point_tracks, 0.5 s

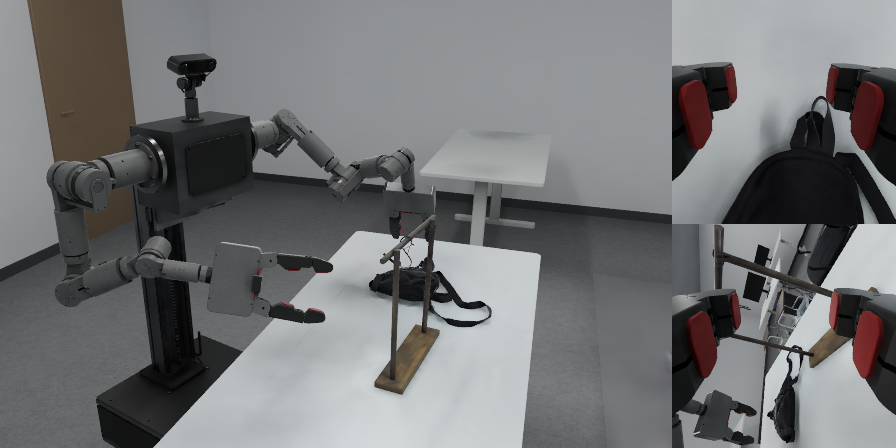R -33 175 1525, 99 16 7, -16 99 0, 106. L 296 40 2264, 16 58 80, 95 14 -29, 106. Base. Camera 953, 0 -94 -34
0: (277.1, 284.9, 1.517)
1: (327.1, 267.8, 1.524)
2: (319.4, 316.0, 1.525)
10: (411.4, 216.0, 2.168)
11: (429.7, 236.9, 2.246)
12: (397.3, 232.2, 2.283)
base: (0.000, 0.000, 0.000)

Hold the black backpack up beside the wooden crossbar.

10: (411.4, 216.1, 2.168)
11: (429.6, 236.9, 2.246)
12: (397.3, 232.2, 2.283)
base: (0.024, -0.004, -0.018)
